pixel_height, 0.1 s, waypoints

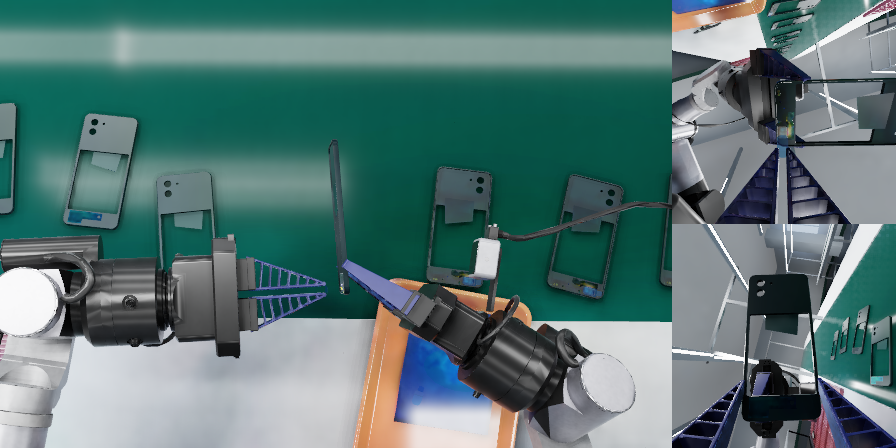R 15 904 234, -82 -20 54, -7 97 25, 73. L -21 880 203, 99 12 9, -6 -25 97, 9. Camera 1107, 0 95 30, 100 0 0

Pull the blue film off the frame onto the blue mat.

R350266202500501500460 L307289226501500500491
